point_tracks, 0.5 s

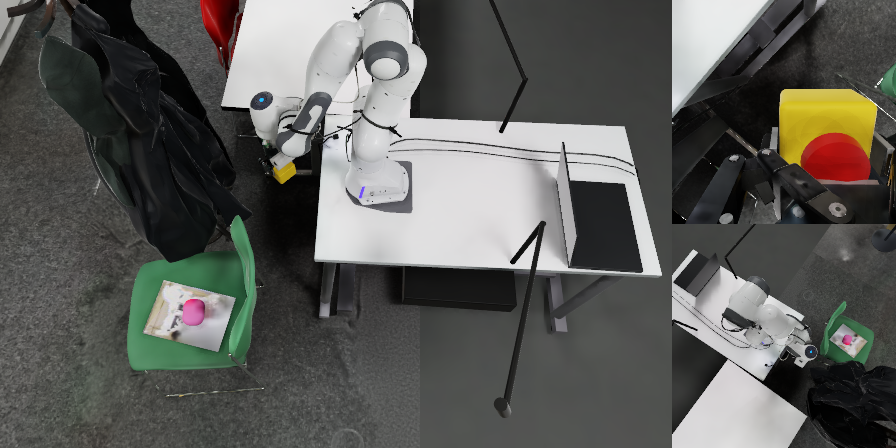R -188 -196 1769, 6 45 89, -75 62 -26, 71. Camera 1611, 0 -46 -89
0: (275.3, 146.5, 1.662)
1: (291.3, 159.1, 1.781)
2: (270.8, 174.7, 1.757)

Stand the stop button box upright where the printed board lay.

0: (274.1, 124.5, 1.697)
1: (286.0, 142.2, 1.809)
2: (274.2, 149.8, 1.798)
